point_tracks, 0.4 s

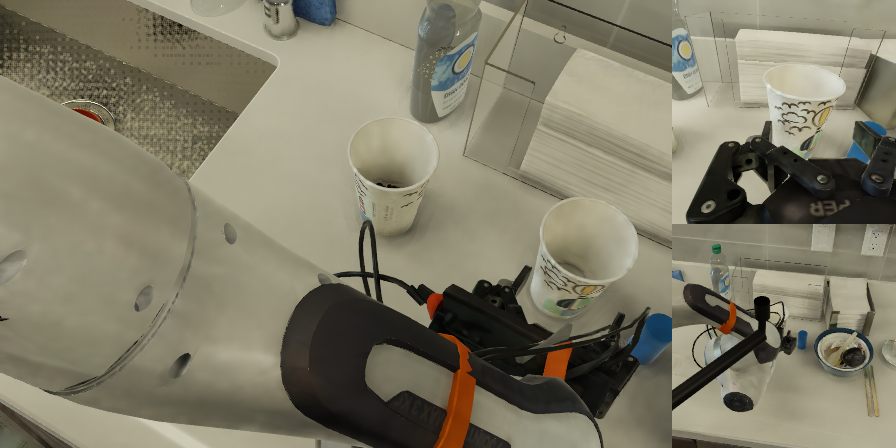R 219 66 742, 54 -54 64, 84 44 -33, 84. Camera 748, 0 -51 -86
0: (522.0, 382.1, 0.664)
1: (521.2, 269.6, 0.759)
2: (626.3, 322.0, 0.724)

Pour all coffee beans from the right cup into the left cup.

0: (486.9, 399.3, 0.598)
1: (487.4, 273.8, 0.693)
2: (603.5, 328.2, 0.658)
